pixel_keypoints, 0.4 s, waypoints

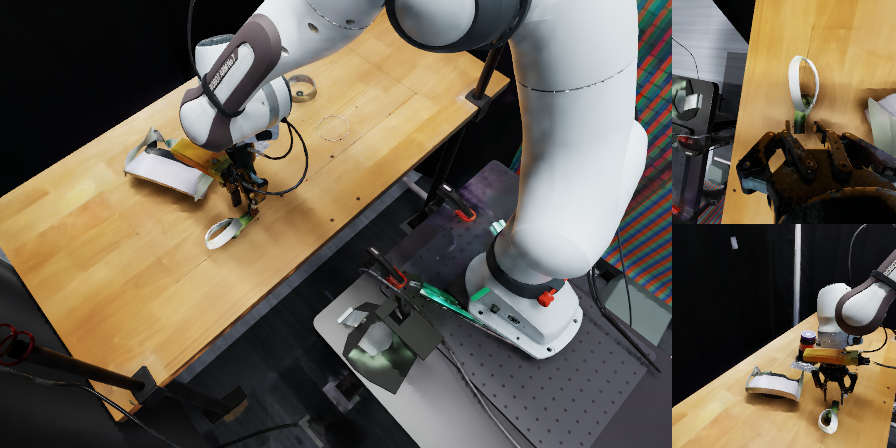R -194 -38 929, 0 75 66, -79 -41 46, 47. Camera 851, 0 -46 -89

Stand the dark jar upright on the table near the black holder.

R391267436428352466383333461
